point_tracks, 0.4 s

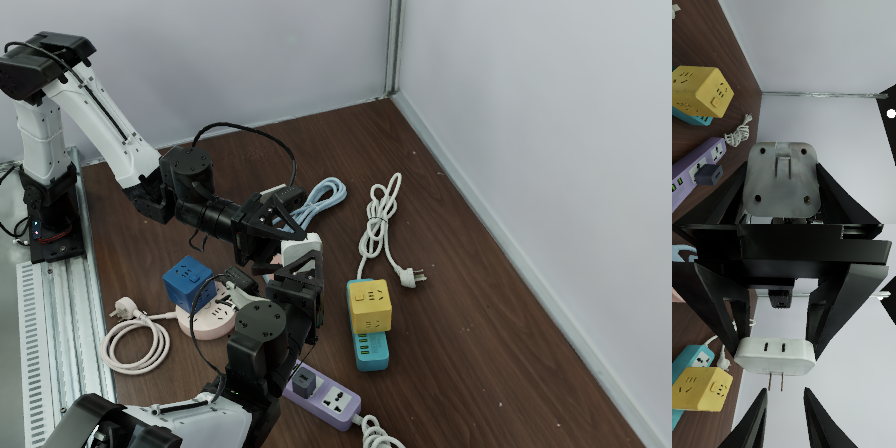R -30 60 888, 31 -68 66, 1 -70 -72, 37. L -55 38 922, 89 35 -28, 4 -68 -73, 64. Camera 896, 0 -69 -73
0: (281.8, 337.1, 0.808)
1: (314.1, 280.7, 0.909)
2: (313.6, 253.8, 0.868)
10: (226.6, 220.9, 0.956)
11: (297.5, 230.4, 0.891)
12: (298.0, 268.9, 0.953)

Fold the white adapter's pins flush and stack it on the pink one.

0: (284.8, 330.9, 0.822)
1: (316.2, 275.6, 0.921)
2: (316.1, 251.0, 0.884)
10: (226.6, 220.9, 0.956)
11: (297.6, 240.2, 0.906)
12: (297.9, 260.1, 0.938)
